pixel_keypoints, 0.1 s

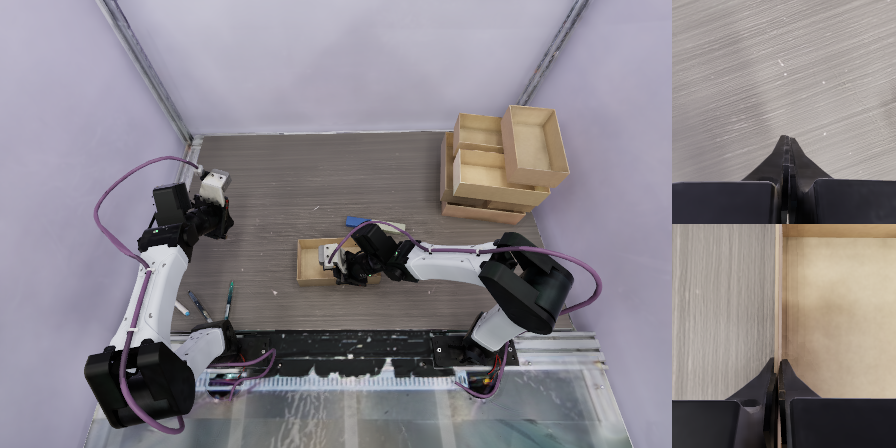R 7 152 854, -75 36 56, -5 -87 49, 3. L -273 -9 817, 27 -31 91, 94 28 -19, 0. Camera 856, -3 -49 -87

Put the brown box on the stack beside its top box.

R545562474509585484509577480
